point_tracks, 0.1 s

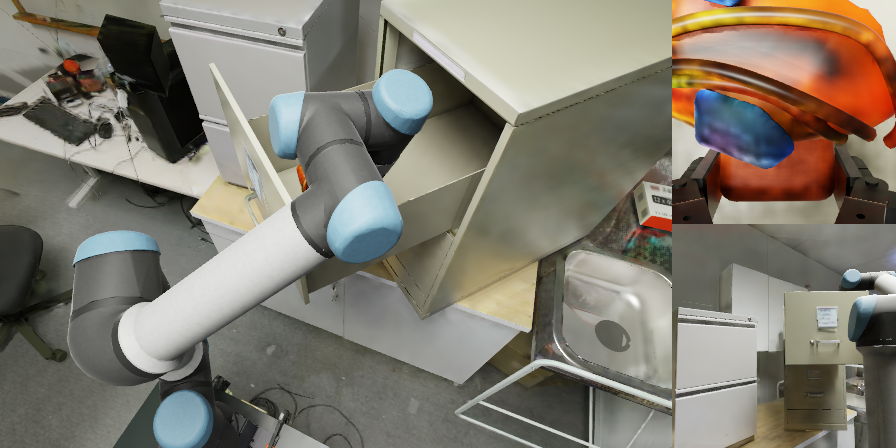R 11 -46 709, -25 37 90, 68 -60 43, 52. Camera 1105, -1 -59 -81
0: (361.3, 168.3, 0.602)
1: (328.8, 211.0, 0.694)
2: (354.4, 189.3, 0.725)

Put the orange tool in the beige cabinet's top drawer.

0: (361.1, 171.3, 0.608)
1: (336.0, 207.1, 0.708)
2: (347.4, 197.4, 0.722)
